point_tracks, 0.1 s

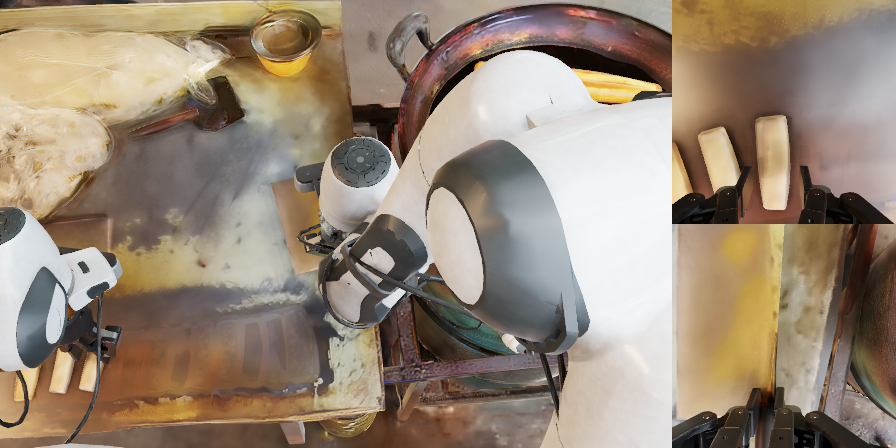R 10 43 1024, -5 32 95, 97 -22 13, 17. L -384 205 954, -1 57 82, 99 11 -6, 44. Camera 970, 0 -47 -88
0: (346.6, 227.1, 0.910)
1: (331.1, 252.1, 1.021)
2: (352.2, 247.2, 1.026)
10: (64.7, 320.4, 0.856)
11: (111.2, 357.0, 0.952)
12: (72.1, 351.8, 0.956)

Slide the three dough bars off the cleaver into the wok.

0: (339.8, 228.2, 0.931)
1: (330.2, 251.1, 1.044)
2: (341.4, 248.5, 1.046)
10: (64.7, 320.4, 0.856)
11: (111.0, 356.9, 0.953)
12: (72.2, 351.9, 0.957)
